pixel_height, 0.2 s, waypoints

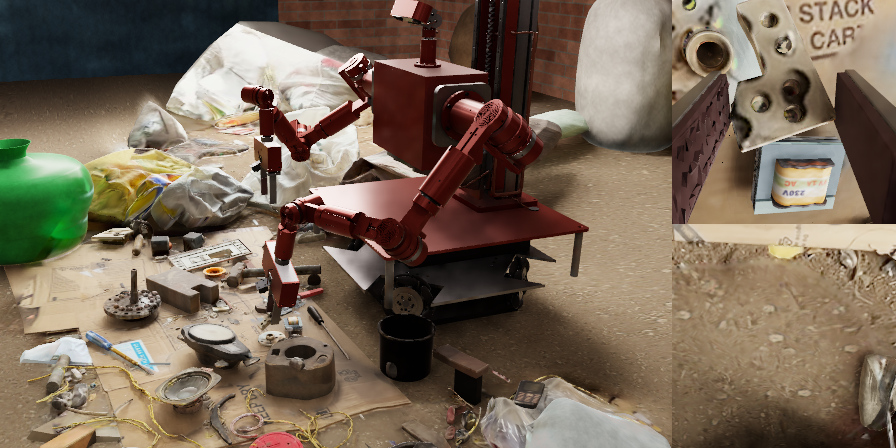R -207 686 2141, 0 100 -3, -35 3 94, 94. L -157 832 1630, -18 95 25, -31 -29 90, 38. Camera 898, 0 34 94, 100 0 0

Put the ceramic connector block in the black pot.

L299312096502484477462
